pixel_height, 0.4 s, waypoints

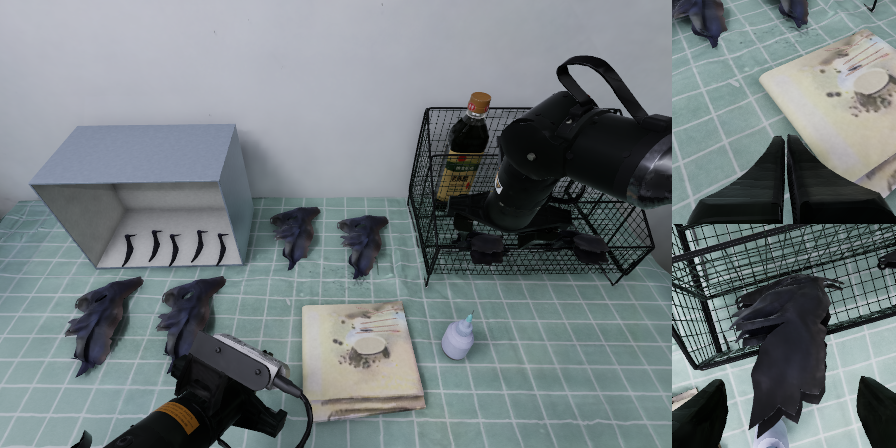R 230 384 347, 15 95 28, 96 -8 -25, 71. L -92 459 191, 37 59 72, 89 -1 -45, 0. Camera 561, 1 72 69, 100 -1 0

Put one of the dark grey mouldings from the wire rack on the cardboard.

R488244147493501502499 L262362103500500500500
